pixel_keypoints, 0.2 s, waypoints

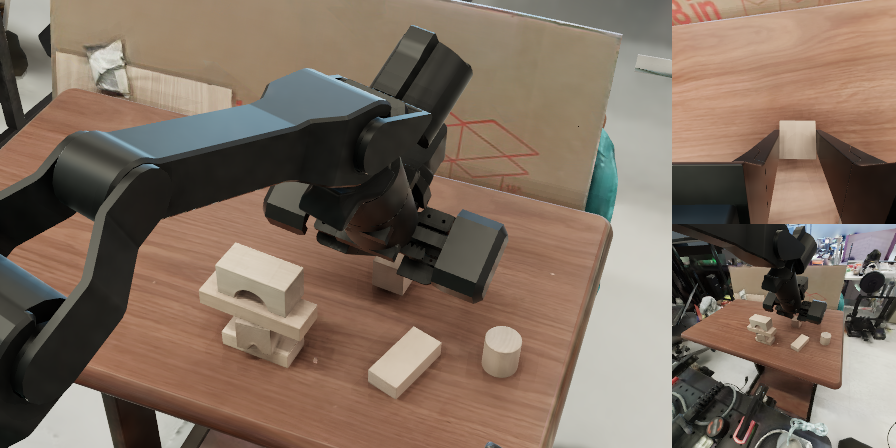R 49 24 847, 18 33 92, 89 34 -30, 27. Camera 615, 0 -75 -66

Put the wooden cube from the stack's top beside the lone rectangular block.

R540476502536537501582563503
